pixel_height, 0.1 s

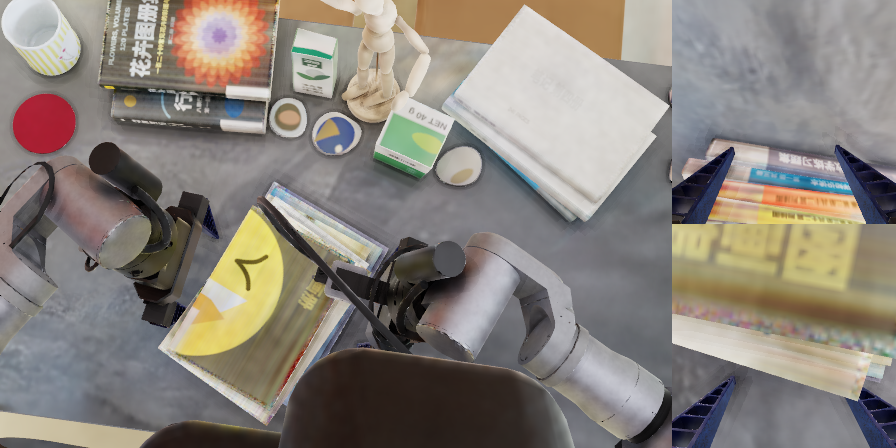R 48 1099 108, -39 92 5, 28 7 96, 103. L -180 1099 154, 22 97 -8, 26 2 96, 103. Camera 1122, 0 98 20, 100 0 0

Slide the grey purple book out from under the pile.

R363300026502496502501 L198278023500494499501
